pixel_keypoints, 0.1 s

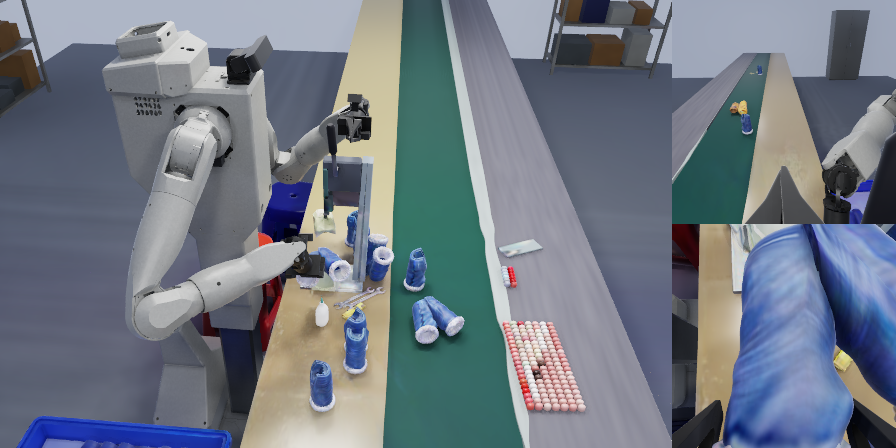R -86 156 1865, 15 38 91, 99 1 -17, 73. L 44 -250 1728, -15 56 -81, -99 -9 12, 0. Camera 1381, 0 -83 -56

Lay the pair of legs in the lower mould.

R465555500465573498481574502 L520348499510373498517373498
